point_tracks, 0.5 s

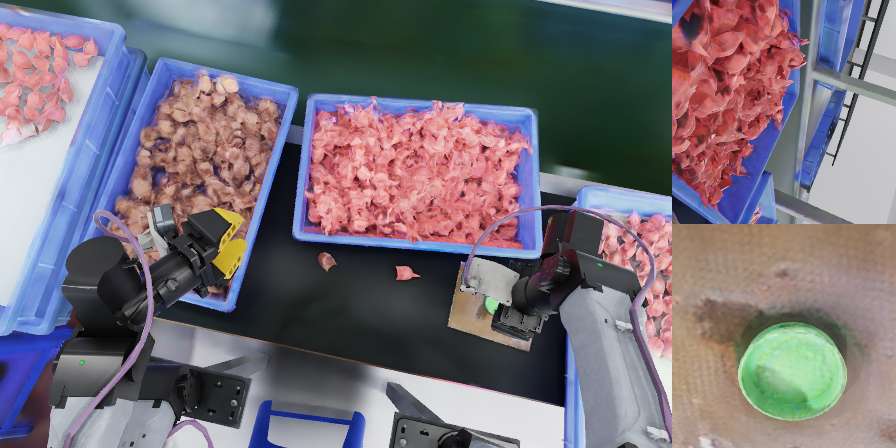R 288 131 697, 0 27 96, 38 -89 25, 58. L -144 13 593, 66 -54 52, 8 -64 -76, 49. Camera 772, 0 -25 -97
0: (540.9, 294.3, 0.581)
1: (500.6, 324.3, 0.687)
2: (513.6, 280.9, 0.707)
10: (161.4, 284.5, 0.530)
11: (232.8, 217.2, 0.566)
12: (238.1, 247.5, 0.619)

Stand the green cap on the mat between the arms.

0: (541.2, 293.8, 0.579)
1: (500.4, 322.8, 0.686)
2: (513.4, 278.9, 0.705)
10: (161.4, 284.4, 0.530)
11: (232.9, 217.0, 0.566)
12: (238.2, 247.5, 0.619)
